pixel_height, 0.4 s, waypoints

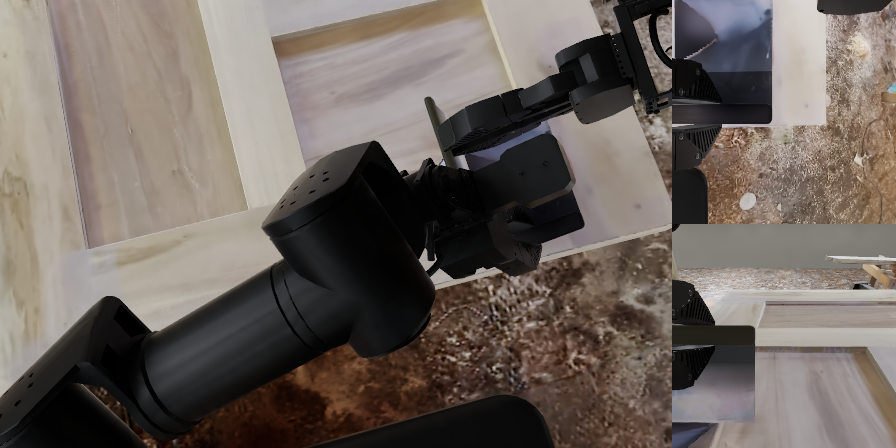R 124 697 294, -86 46 -21, 45 89 12, 20. L 200 747 199, 55 82 15, 25 0 -97, 20. Camera 797, 0 96 28, 100 0 0

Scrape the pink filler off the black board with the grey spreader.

R430152086499500500480 L523238051500500500480
